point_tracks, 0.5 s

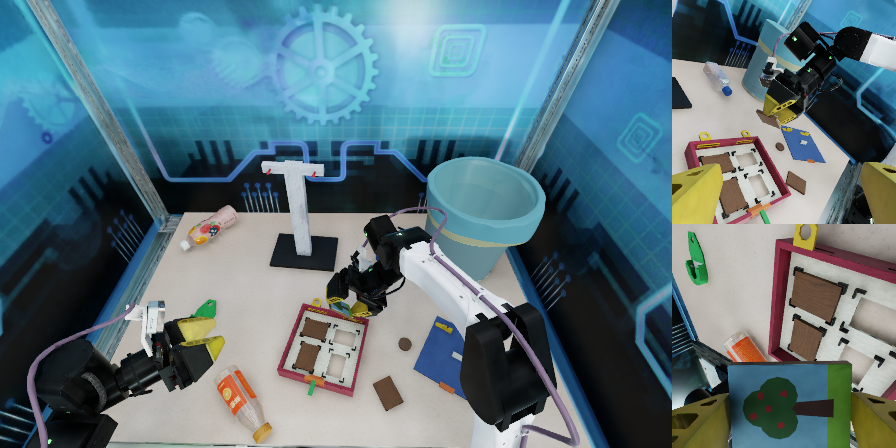R 15 183 721, -62 60 51, 79 47 39, 61. L -213 190 558, 82 -36 44, 50 9 -86, 76. Camera 807, -1 -69 -72
0: (379.1, 277.6, 0.660)
1: (328.3, 298.4, 0.705)
2: (356.3, 311.9, 0.737)
10: (138.1, 372.7, 0.505)
11: (218.7, 345.0, 0.516)
12: (209.1, 323.6, 0.599)

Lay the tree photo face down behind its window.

0: (355.2, 278.4, 0.620)
1: (300.0, 301.8, 0.641)
2: (312.5, 313.8, 0.657)
10: (136.9, 371.0, 0.500)
11: (217.1, 343.2, 0.507)
12: (208.3, 319.2, 0.589)
